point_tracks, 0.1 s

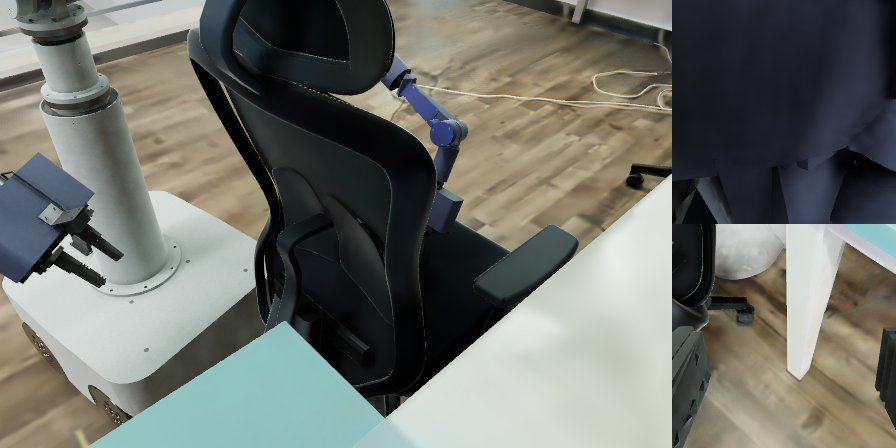R -301 54 681, 70 61 37, -15 63 -76, 41. L 188 40 1285, -28 87 41, -67 -48 57, 38. Camera 1353, 0 -77 -64
0: (17.8, 207.6, 0.636)
1: (114.5, 249.8, 0.704)
2: (91.8, 282.1, 0.658)
10: (430.3, 196.6, 1.236)
11: (404.2, 234.6, 1.301)
12: (422.2, 246.5, 1.268)

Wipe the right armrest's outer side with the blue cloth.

0: (17.9, 207.8, 0.636)
1: (114.6, 249.9, 0.704)
2: (91.7, 282.4, 0.657)
10: (430.1, 196.6, 1.236)
11: (406.5, 236.3, 1.297)
12: (419.5, 244.8, 1.273)
